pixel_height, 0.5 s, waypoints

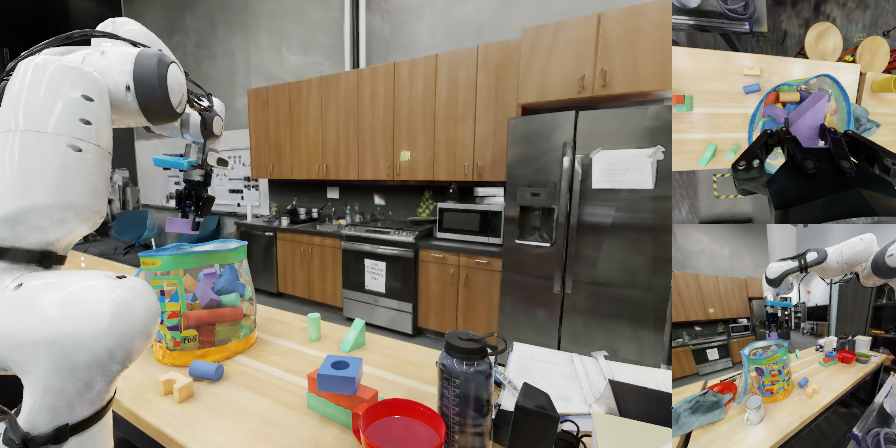R -401 135 1008, -21 97 -11, -83 -12 54, 48. Camera 490, 0 14 99, 100 3 0

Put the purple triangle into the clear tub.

R183246296492517495461
